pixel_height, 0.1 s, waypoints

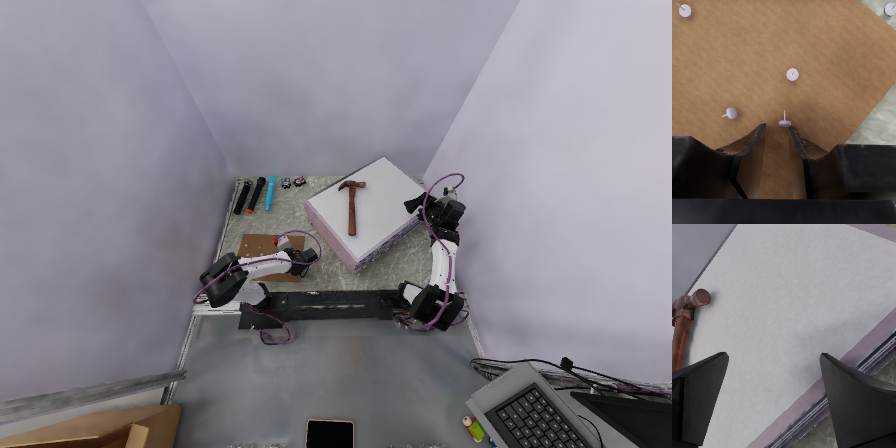R 357 725 520, -18 33 93, 85 52 -2, 87. L -202 946 351, -43 69 58, 81 2 58, 22. Camera 977, 2 86 51, 100 -3 0

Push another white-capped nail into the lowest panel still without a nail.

R415206252500500500500 L290260035501500497499
